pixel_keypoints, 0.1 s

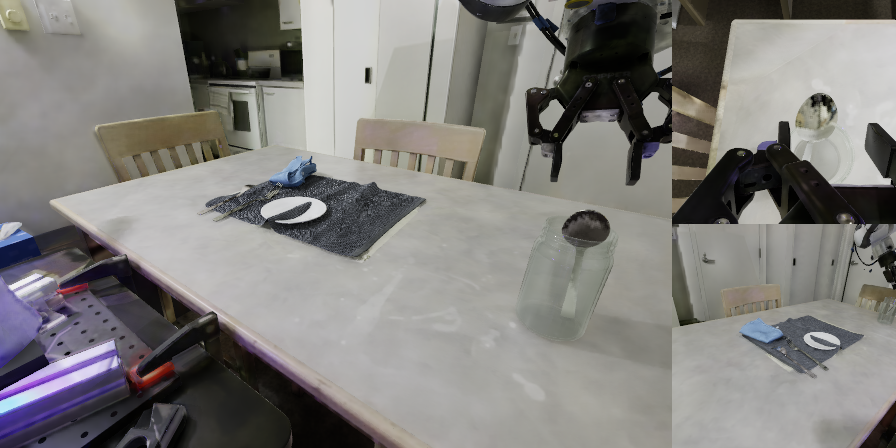R 260 -51 337, -21 97 -13, -83 -11 54, 58. Camera 299, -1 -90 -44

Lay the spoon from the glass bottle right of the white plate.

R768265499804426503713423495
